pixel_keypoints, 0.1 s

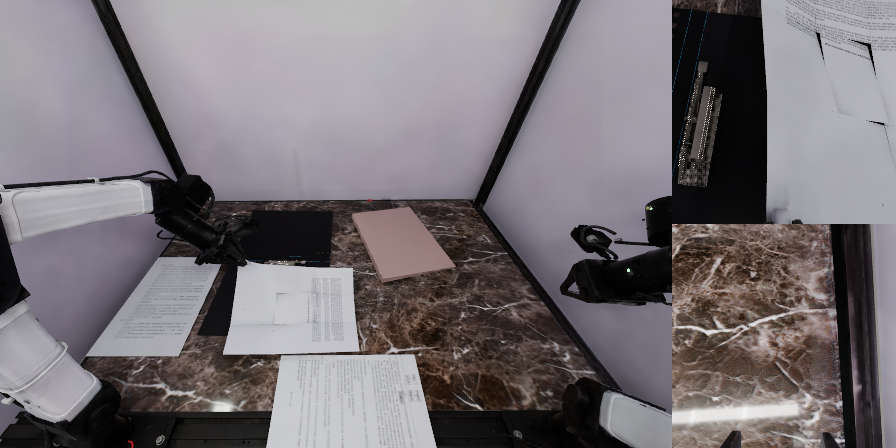R 472 129 483, 4 43 90, 100 5 -7, 38. L -230 89 605, 61 59 53, 10 61 -79, 8. Camera 582, -1 -76 -64

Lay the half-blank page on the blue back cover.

R806576500722597500757600500 L350516549395557537398549525
